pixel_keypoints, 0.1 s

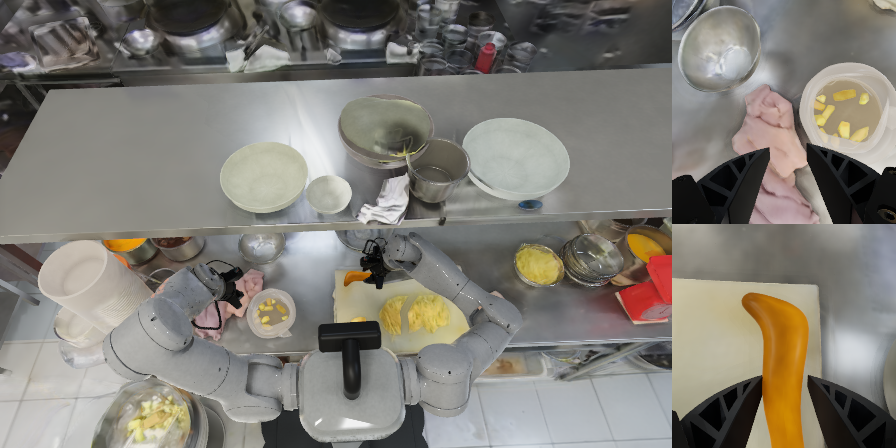R 109 181 1354, -43 43 80, -3 -89 46, 35. L -313 206 1209, 14 19 97, 66 71 -23, 41. Camera 1310, -1 -54 -84

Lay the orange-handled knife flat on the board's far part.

R549561504531582510530573498 L385596500408610499395585501
